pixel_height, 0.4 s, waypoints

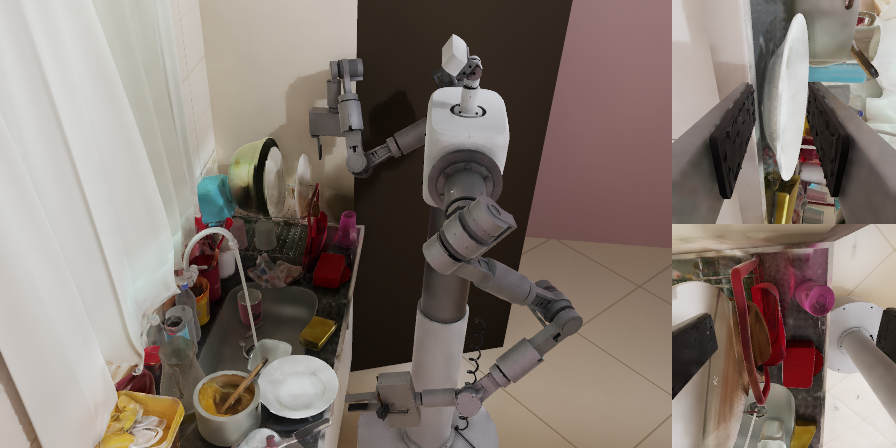R -4 1084 2002, 1 100 0, 99 -1 -16, 94. L 42 1377 1167, -96 25 14, -25 -97 3, 28. Camera 1426, 0 56 83, 100 0 0

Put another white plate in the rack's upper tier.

L341394036494515476494
